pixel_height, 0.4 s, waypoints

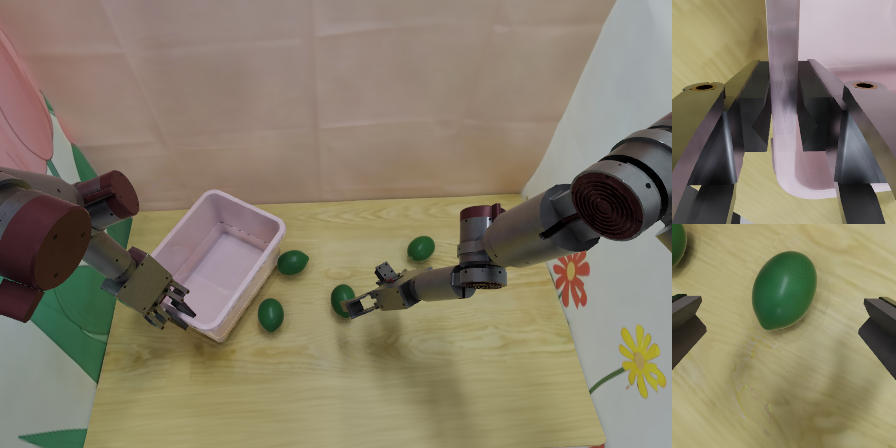R 51 889 416, -44 84 32, 79 20 57, 81. L -294 873 361, 22 98 0, 47 -11 87, 12. Camera 993, 0 83 55, 100 0 0

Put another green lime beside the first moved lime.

R355299097501504493502 L184318120500500500488
